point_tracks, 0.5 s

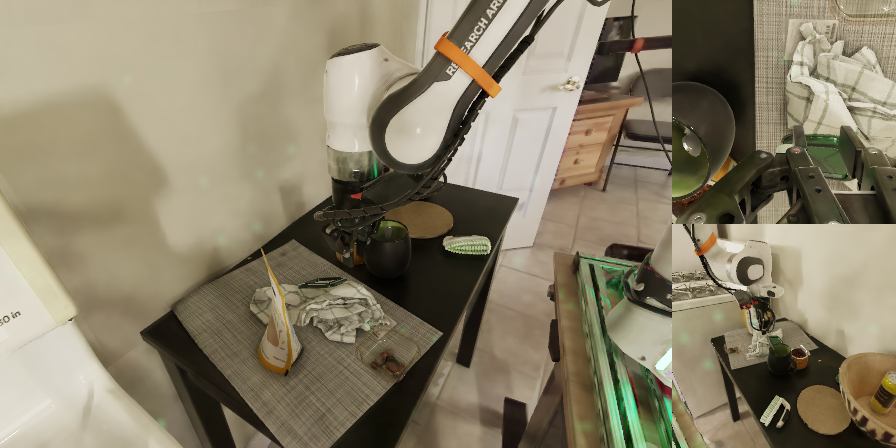R 35 57 669, 3 84 54, -71 40 -58, 31. Camera 542, -4 -84 -54
0: (354.9, 197.7, 0.605)
1: (364.6, 249.4, 0.684)
2: (345.4, 261.9, 0.655)

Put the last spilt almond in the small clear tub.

0: (337.9, 180.7, 0.668)
1: (349.2, 229.6, 0.748)
2: (331.8, 241.0, 0.717)
